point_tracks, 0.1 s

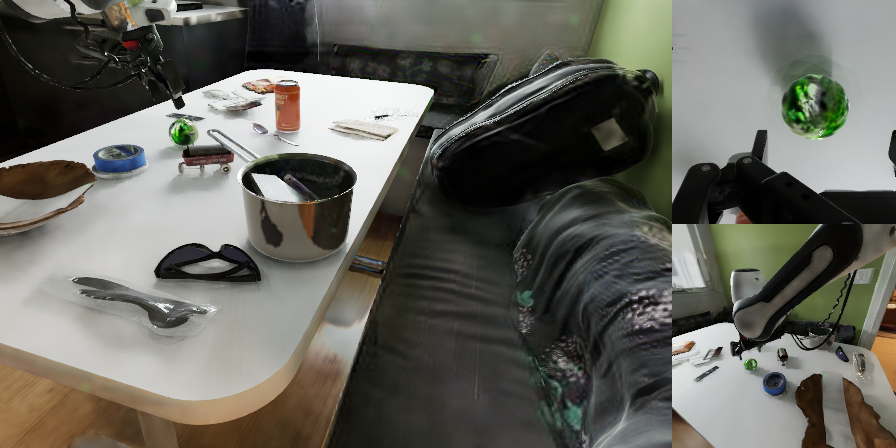R -364 -263 931, 16 71 68, -75 -36 56, 87. Camera 356, 4 -86 -50
0: (144.3, 49.6, 0.849)
1: (183.4, 109.1, 0.901)
2: (157.5, 99.2, 0.960)

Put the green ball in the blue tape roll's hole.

0: (144.6, 50.9, 0.851)
1: (183.6, 110.2, 0.904)
2: (157.6, 100.2, 0.963)
